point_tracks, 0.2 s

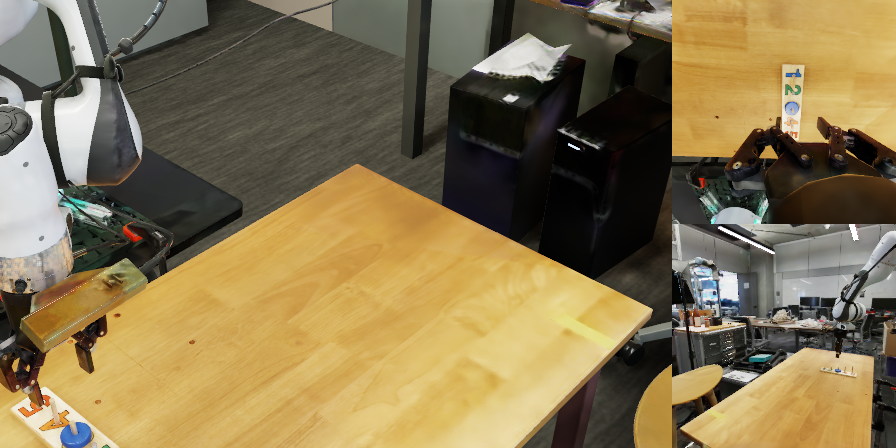R -324 186 1077, 1 82 58, -65 45 -61, 63. Camera 898, 0 -81 -58
0: (41.3, 304.1, 1.007)
1: (90.6, 362.8, 1.102)
2: (31.5, 401.6, 1.051)

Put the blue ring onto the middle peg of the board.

0: (43.3, 302.7, 1.009)
1: (91.3, 360.8, 1.105)
2: (32.0, 399.2, 1.054)
